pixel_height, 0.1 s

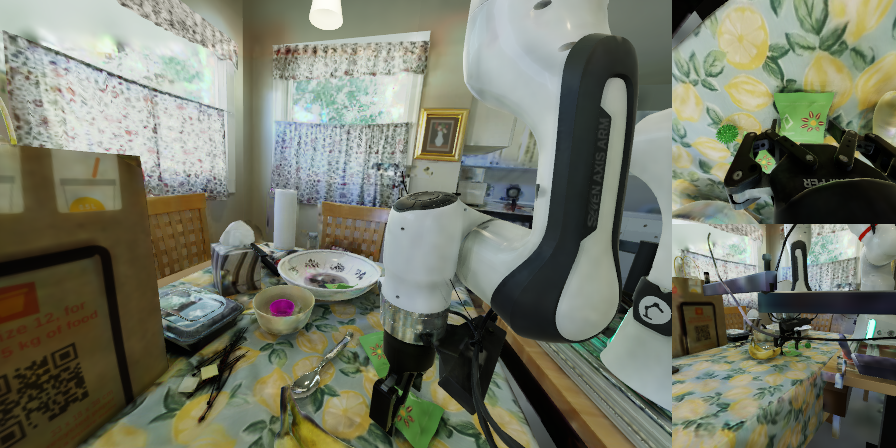R 135 362 311, 8 99 10, -68 13 -72, 88. Camera 370, 2 21 98, 100 -8 0

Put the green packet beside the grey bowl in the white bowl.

R405406008497500502500
